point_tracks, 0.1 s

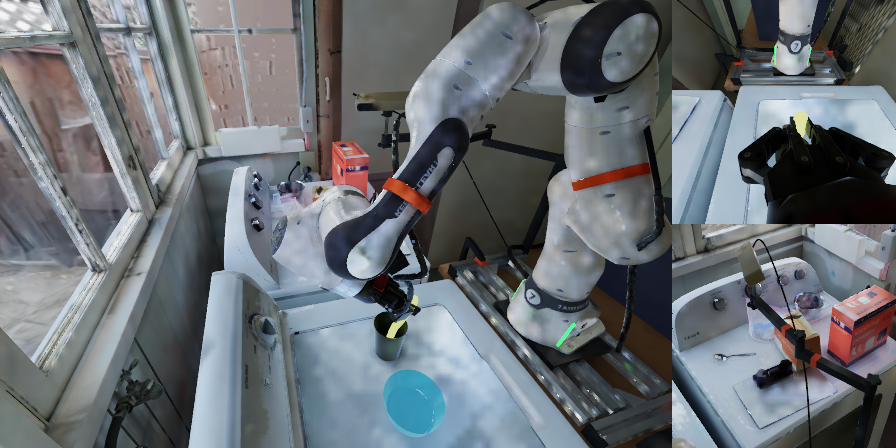R 164 178 642, 75 46 46, 20 51 -83, 22. Camera 665, 0 -83 -55
0: (373.1, 285.5, 0.587)
1: (407.6, 298.7, 0.660)
2: (415.6, 313.2, 0.625)

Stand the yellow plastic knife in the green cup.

0: (372.9, 284.4, 0.587)
1: (409.1, 300.3, 0.653)
2: (412.9, 307.2, 0.637)
